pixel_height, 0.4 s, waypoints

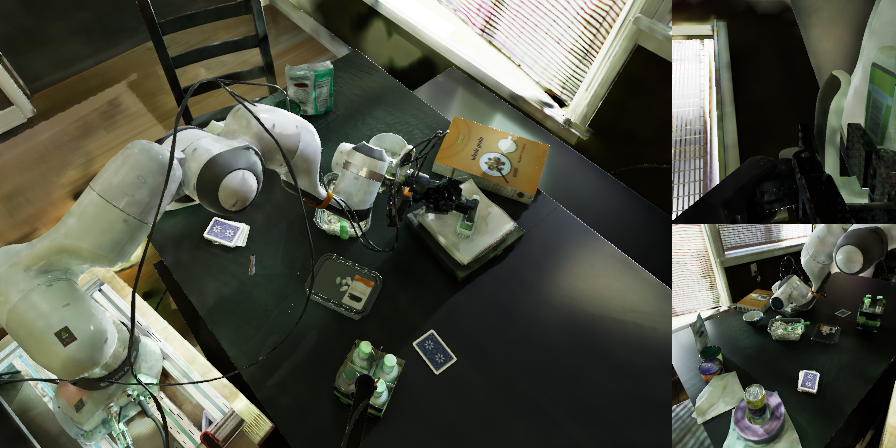R 318 949 642, 93 18 -31, -17 98 6, 24. Camera 1086, 0 85 53, 100 0 0

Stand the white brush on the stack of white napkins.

R449198154500500500499
